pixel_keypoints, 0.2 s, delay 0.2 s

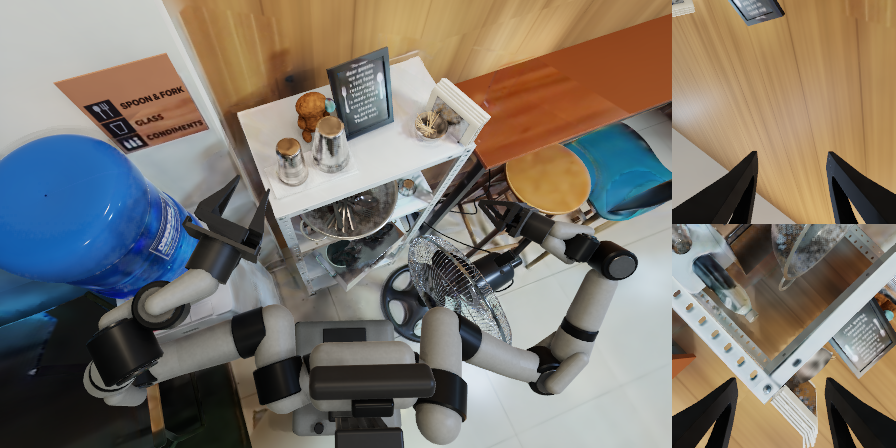R 346 -44 771, -68 -48 55, -64 4 -76, 55. L -123 -49 489, 35 -87 35, -91 -41 -11, 43. Camera 680, 1 -36 -93

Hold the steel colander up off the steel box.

R700501500651466504641466496 L376562500394434499437464501
